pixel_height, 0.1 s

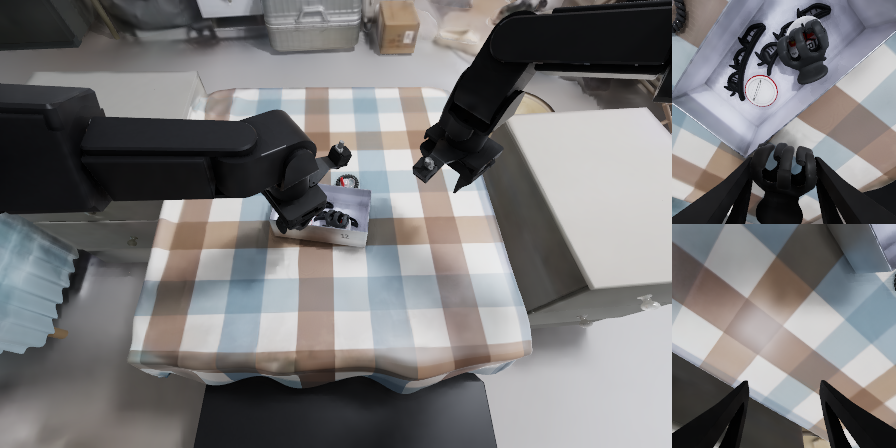R 196 420 334, 0 100 -1, -65 1 76, 55. L -69 432 264, -4 100 5, 60 6 -80, 47. Base. Camera 545, 0 87 49, 100 0 0

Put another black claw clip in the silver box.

R445177125500500500501 L295202120501476500480 B500500500
